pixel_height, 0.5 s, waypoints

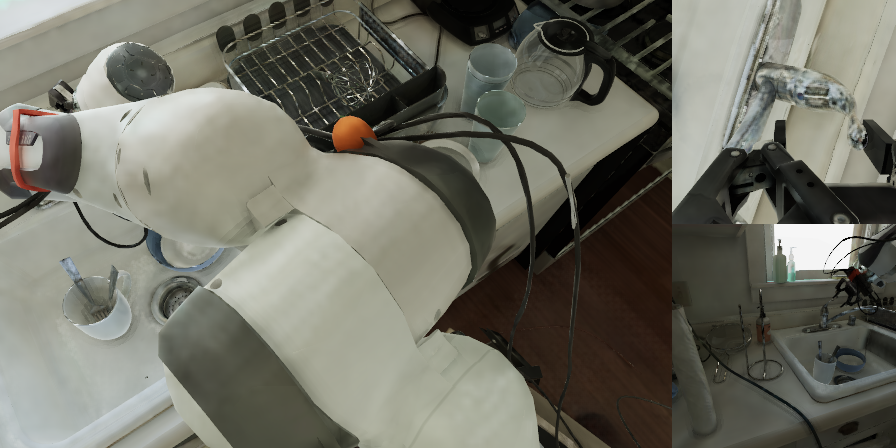R -402 642 495, -58 74 34, -64 -67 37, 55. Camera 816, 0 89 46, 100 0 0

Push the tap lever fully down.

R094142167498498500501
